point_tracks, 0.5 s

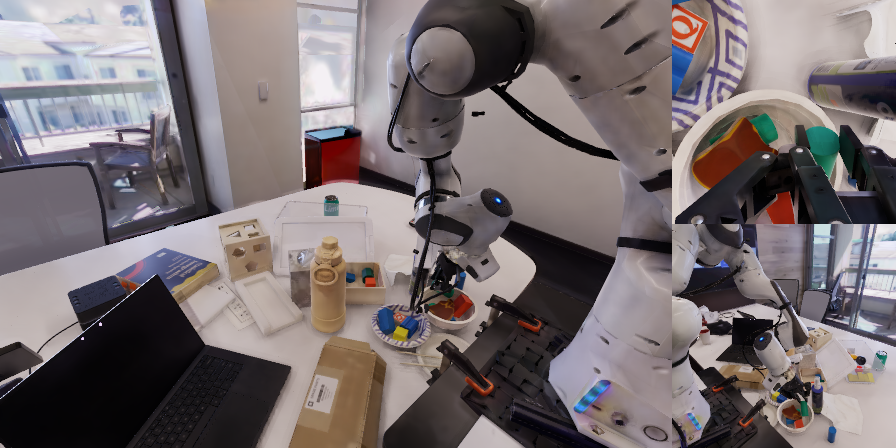R 272 160 899, -12 59 80, 23 -76 60, 28. Camera 667, 1 -88 -48
0: (452.3, 260.3, 0.804)
1: (434.5, 290.1, 0.885)
2: (435.3, 274.9, 0.914)

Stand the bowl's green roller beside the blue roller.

0: (453.3, 257.8, 0.795)
1: (436.1, 283.7, 0.884)
2: (436.5, 277.4, 0.896)
